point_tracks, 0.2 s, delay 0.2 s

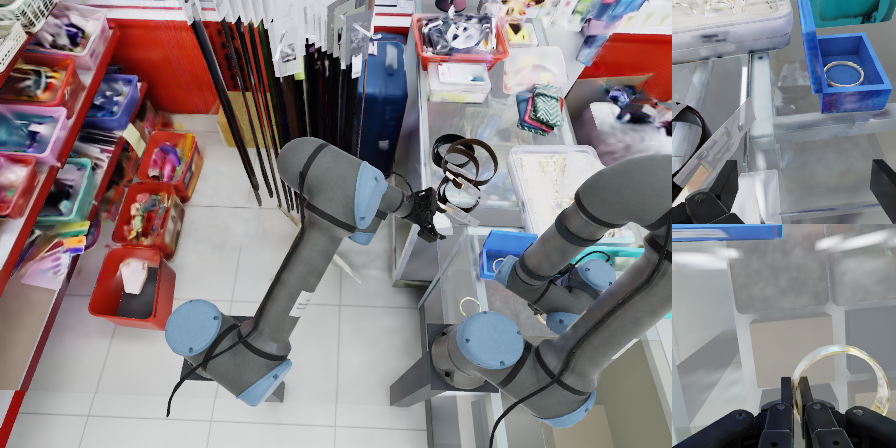R 606 261 1200, -1 47 88, 99 10 -5, 6. L 346 4 1281, 81 33 48, -13 90 -41, 87. Camera 1241, 0 -47 -88
0: (558.2, 298.8, 1.094)
1: (534.0, 310.6, 1.201)
2: (542.7, 311.5, 1.199)
10: (417.6, 212.2, 1.223)
11: (444.1, 240.6, 1.259)
12: (444.6, 210.3, 1.303)

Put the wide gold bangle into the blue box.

0: (559.7, 297.9, 1.086)
1: (536.2, 310.0, 1.192)
2: (543.0, 310.7, 1.191)
10: (417.6, 212.2, 1.223)
11: (444.0, 240.7, 1.259)
12: (444.6, 210.3, 1.303)
